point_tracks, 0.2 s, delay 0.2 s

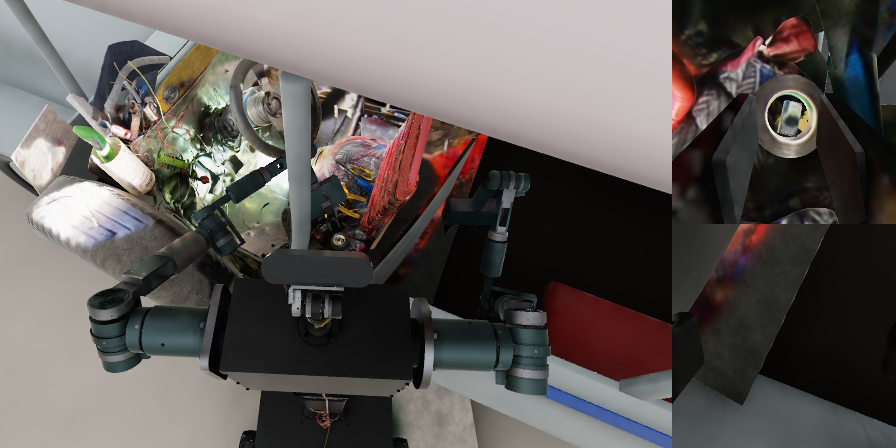R 391 15 1271, -2 45 89, 100 1 2, 80. L -3 9 1328, 41 81 42, -85 50 -15, 26. Camera 1263, 1 -47 -88
0: (472.7, 210.7, 1.164)
1: (444.5, 228.6, 1.270)
2: (476.1, 229.1, 1.272)
10: (319.7, 196.2, 1.277)
11: (329.2, 230.4, 1.325)
12: (341.1, 223.3, 1.331)

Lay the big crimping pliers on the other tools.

0: (472.7, 210.7, 1.164)
1: (444.5, 228.6, 1.270)
2: (476.1, 229.0, 1.272)
10: (319.6, 196.0, 1.276)
11: (329.1, 230.0, 1.325)
12: (340.7, 223.2, 1.332)
